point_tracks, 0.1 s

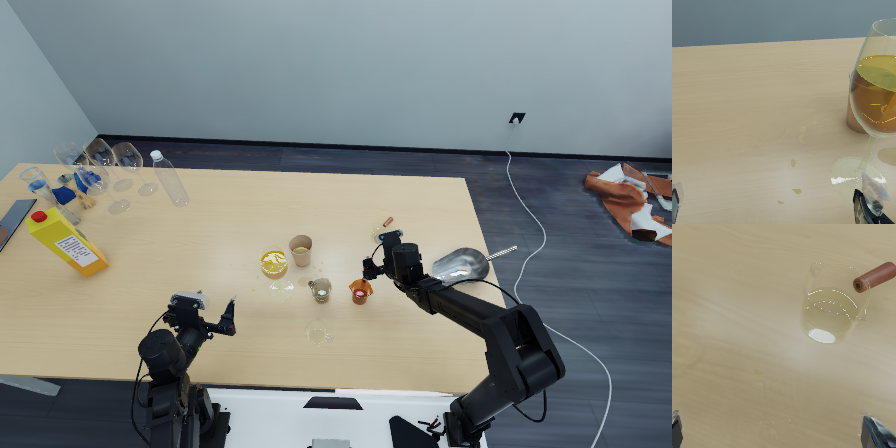R 137 96 919, -25 -24 94, 96 -23 19, 86. L -297 184 762, 19 -61 77, 98 16 -11, 86. Camera 872, 1 -62 -78
0: (399.7, 272.0, 0.806)
1: (365.2, 260.8, 0.908)
2: (398.4, 252.1, 0.929)
10: (188.2, 342.9, 0.669)
11: (235.7, 302.8, 0.756)
12: (195.2, 294.9, 0.768)

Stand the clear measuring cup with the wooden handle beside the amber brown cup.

0: (400.2, 262.7, 0.824)
1: (368.0, 251.9, 0.930)
2: (401.4, 245.5, 0.946)
10: (188.2, 343.0, 0.669)
11: (235.7, 302.8, 0.756)
12: (195.1, 294.8, 0.768)
